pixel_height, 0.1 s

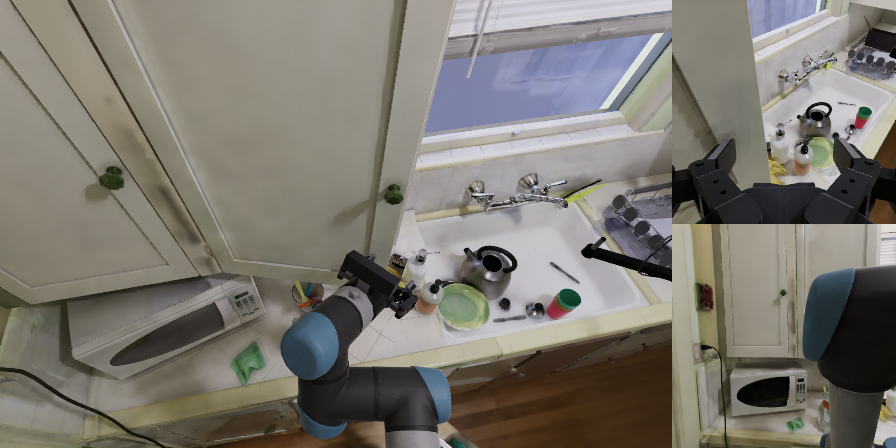R 107 647 332, 51 53 67, 80 -1 -60, 85. Camera 1152, 0 82 57, 100 0 0

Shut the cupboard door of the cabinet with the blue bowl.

R391265507501499500501
